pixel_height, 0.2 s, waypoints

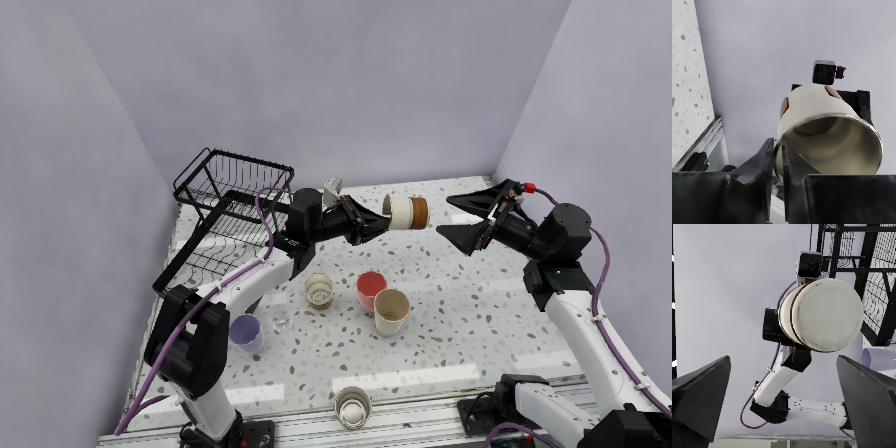R 208 504 428, -77 -2 64, 0 100 3, 88. L 95 572 464, 91 12 40, 11 -99 5, 7. Camera 873, -2 78 63, 100 3 0

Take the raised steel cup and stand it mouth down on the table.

R449214369 L390213326507498488493
